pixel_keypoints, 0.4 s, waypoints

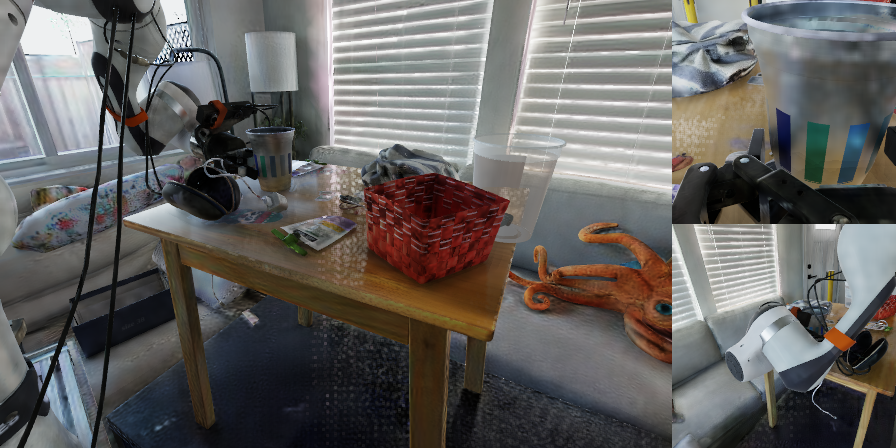R -134 -114 752, 82 39 -43, -55 33 -76, 88. Camera 226, -2 -92 -39

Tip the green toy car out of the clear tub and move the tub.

R384377518438394518402408520
